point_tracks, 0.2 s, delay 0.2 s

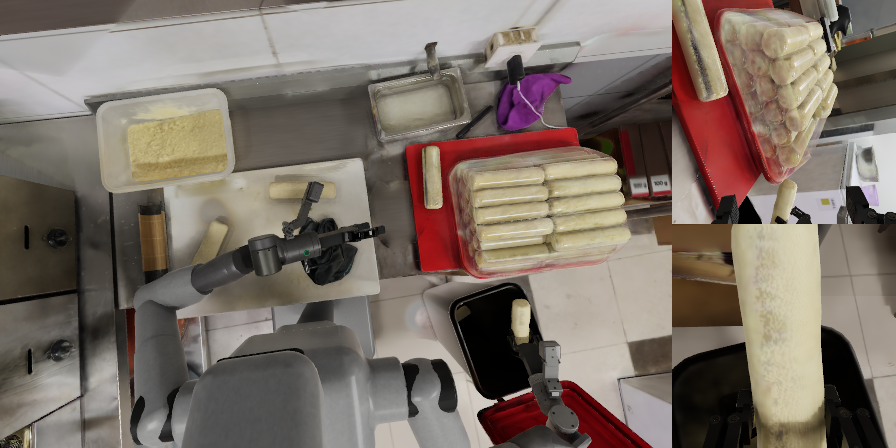R 566 335 984, 8 -59 80, 98 -9 -17, 44. L 86 9 757, 92 -23 31, 34 10 -94, 72. Camera 952, 0 -9 -100
0: (537.1, 371.0, 0.888)
1: (509.5, 333.7, 0.989)
2: (532.0, 333.1, 0.979)
10: (324.9, 240.2, 0.719)
11: (381.7, 230.1, 0.714)
12: (364.3, 225.9, 0.799)

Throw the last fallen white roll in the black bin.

0: (529.7, 368.6, 0.936)
1: (505.2, 336.1, 1.045)
2: (525.4, 337.1, 1.036)
10: (325.0, 240.3, 0.719)
11: (381.8, 230.2, 0.714)
12: (364.3, 226.0, 0.800)
